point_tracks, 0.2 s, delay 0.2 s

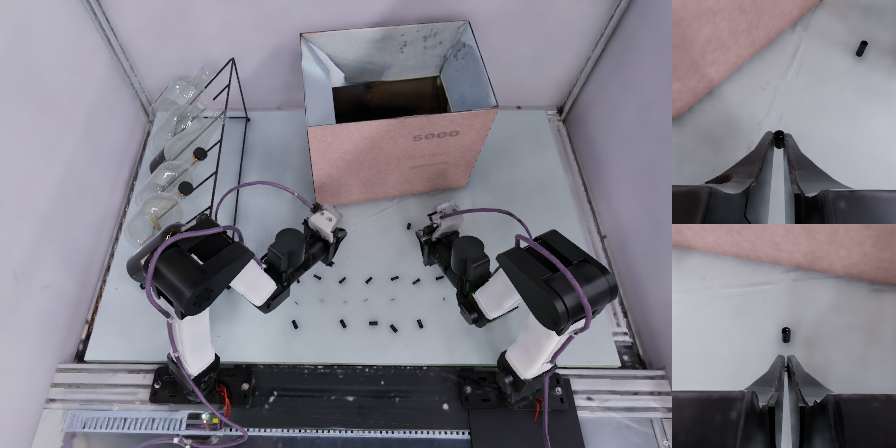R 189 20 1033, -38 -64 66, 92 -35 19, 3. L 12 19 1033, 65 -54 54, 76 55 -35, 8. Camera 954, -3 -51 -86
0: (449.4, 270.6, 0.953)
1: (415.7, 234.6, 1.031)
2: (424.8, 230.9, 1.035)
10: (304.9, 263.7, 0.969)
11: (345.9, 235.8, 1.029)
12: (336.6, 229.0, 1.038)

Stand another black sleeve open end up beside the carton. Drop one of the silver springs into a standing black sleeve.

0: (449.6, 268.4, 0.949)
1: (415.3, 230.9, 1.021)
2: (423.3, 227.5, 1.025)
10: (304.5, 264.3, 0.969)
11: (344.4, 235.7, 1.031)
12: (337.6, 230.7, 1.038)
